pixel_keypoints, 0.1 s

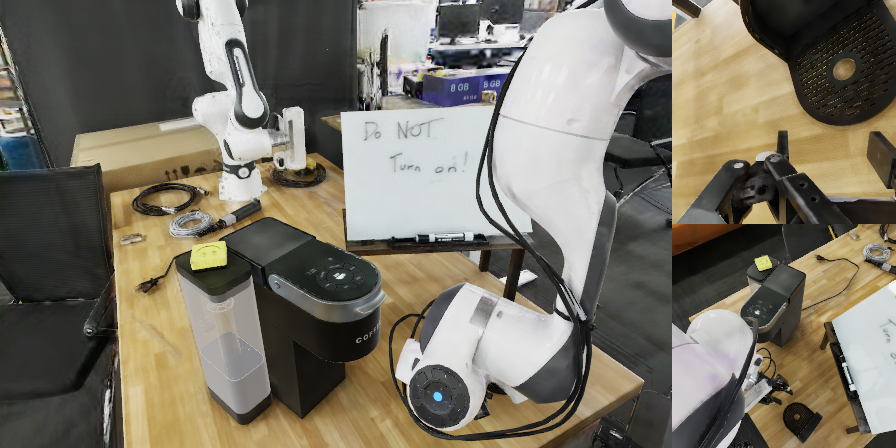R 246 273 778, 38 23 90, 35 86 -37, 60. Camera 669, -4 -87 -48

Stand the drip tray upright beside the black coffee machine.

R637718505635690502661744493
